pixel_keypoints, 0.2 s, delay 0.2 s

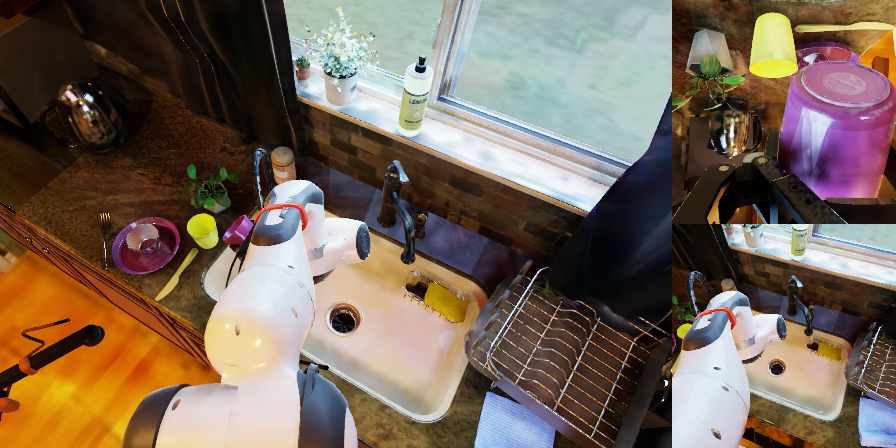R -218 27 1007, -79 -1 61, -42 74 -53, 71. Camera 1074, 0 -55 -84

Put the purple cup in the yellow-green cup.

R421513618384480559373503583
